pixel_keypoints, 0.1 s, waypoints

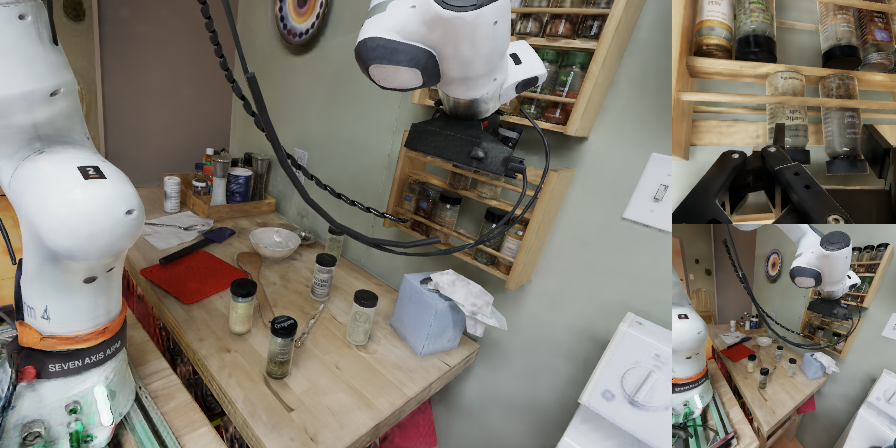R 248 -122 677, 35 34 87, -80 -37 47, 59. Camera 510, 17 -92 -36

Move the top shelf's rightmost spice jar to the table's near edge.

R648327492677400482630382493
